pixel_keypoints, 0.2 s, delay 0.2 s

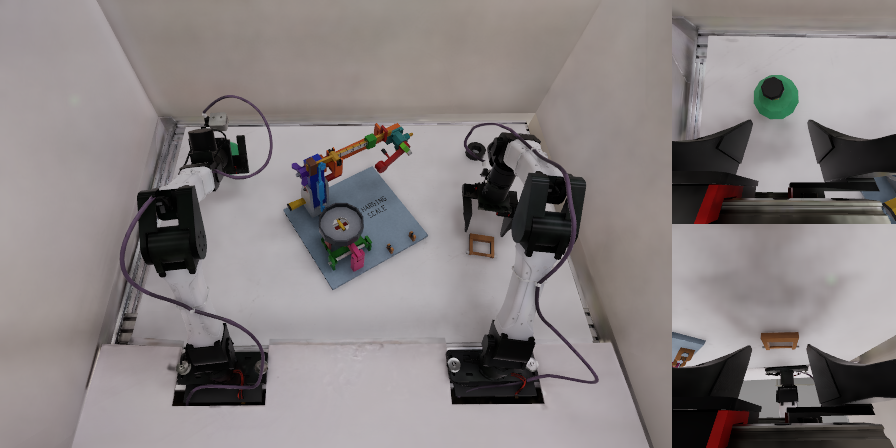R 392 11 1045, -1 65 76, 98 14 -11, 87. L -309 -177 1119, -2 -42 91, 100 -4 0, 92. Camera 950, -1 -50 -87

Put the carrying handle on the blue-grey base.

R663459498626505492671515493 L381427500414406500371408500
